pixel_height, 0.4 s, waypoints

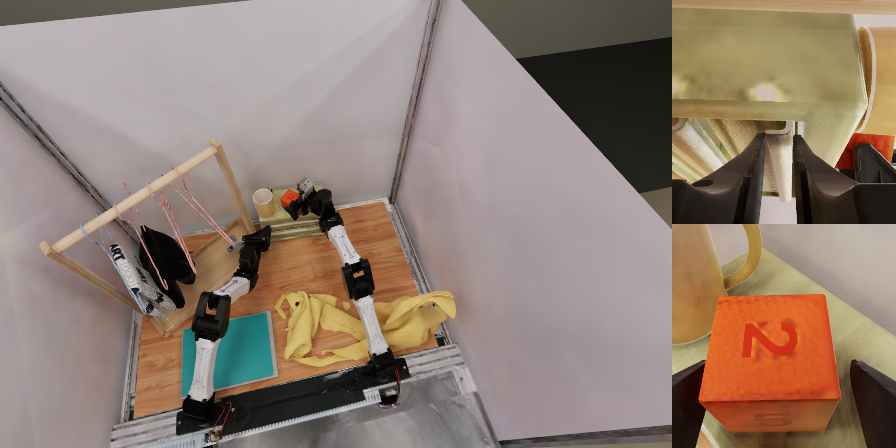R -176 1123 864, -82 12 57, 57 2 82, 87. L -289 1206 779, 1 7 100, 1 -100 7, 16. Camera 1334, 0 83 56, 100 0 0

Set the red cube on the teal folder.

R292202205499501498501 L267229125501500500484
